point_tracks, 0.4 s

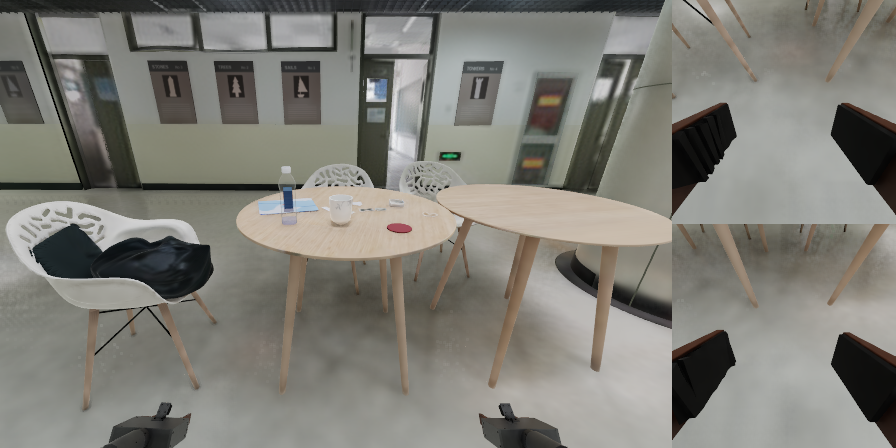R 462 563 777, 0 35 94, 100 -1 0, 72. L -467 561 775, -2 36 93, 100 5 1, 72. Base. Camera 367, 0 -94 -35
0: (523.7, 435.9, 0.664)
1: (480.7, 420.0, 0.777)
2: (512.7, 419.9, 0.776)
10: (146.7, 435.0, 0.663)
11: (189.2, 420.1, 0.776)
12: (157.1, 418.8, 0.775)
base: (0.000, 0.000, 0.000)

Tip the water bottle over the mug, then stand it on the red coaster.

0: (516.6, 419.5, 0.679)
1: (475.5, 405.7, 0.792)
2: (507.0, 405.0, 0.792)
10: (146.8, 434.9, 0.663)
11: (189.3, 419.9, 0.776)
12: (157.2, 418.5, 0.775)
base: (0.000, 0.000, -0.003)
